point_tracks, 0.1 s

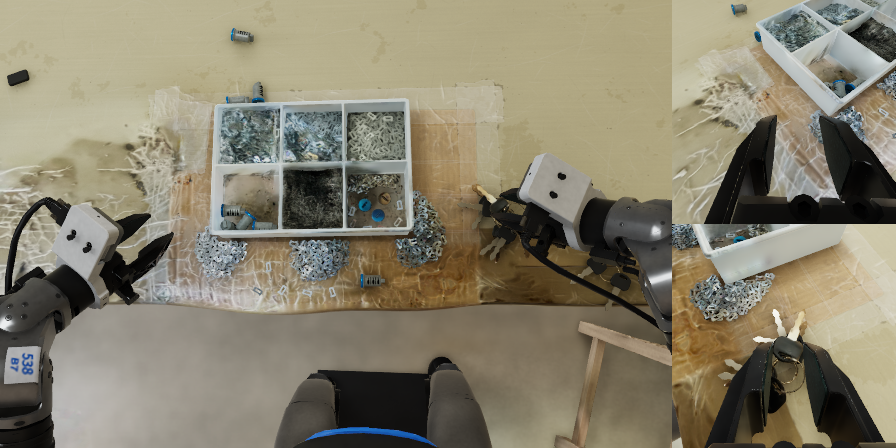R 193 -19 662, -63 -17 76, 45 -88 17, 21. L -205 7 653, 53 -53 66, 79 58 -18, 32. Camera 695, -6 -21 -98
0: (608.4, 224.6, 0.571)
1: (497.7, 222.9, 0.659)
2: (512.0, 191.1, 0.666)
10: (63.5, 294.6, 0.573)
11: (171.0, 243.5, 0.648)
12: (136.8, 216.4, 0.657)

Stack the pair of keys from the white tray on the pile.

0: (600.9, 224.8, 0.580)
1: (494.4, 219.9, 0.669)
2: (505.1, 196.0, 0.674)
10: (63.7, 294.7, 0.573)
11: (171.3, 243.7, 0.648)
12: (136.6, 216.2, 0.657)
